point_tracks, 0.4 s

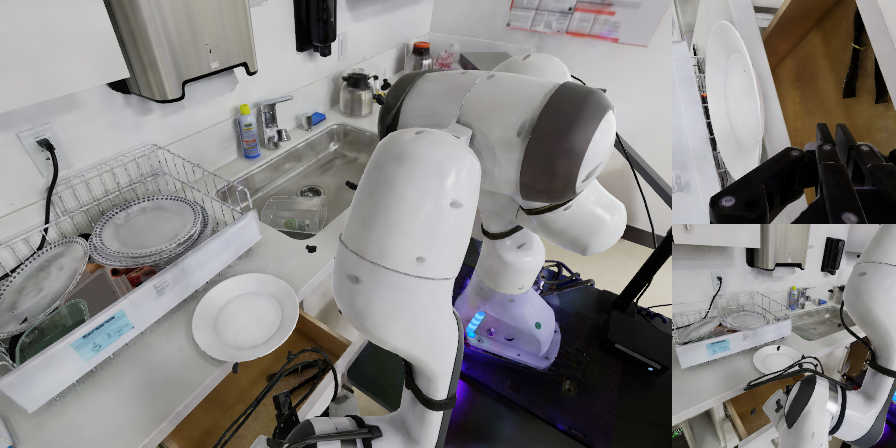R -97 326 657, -27 -10 96, 20 97 16, 10. Camera 686, 0 -77 -64
0: (293.6, 446.7, 0.542)
1: (281.5, 393.8, 0.654)
2: (285.0, 408.3, 0.659)

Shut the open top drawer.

0: (329.9, 458.1, 0.525)
1: (310.8, 413.8, 0.640)
2: (314.1, 426.4, 0.640)
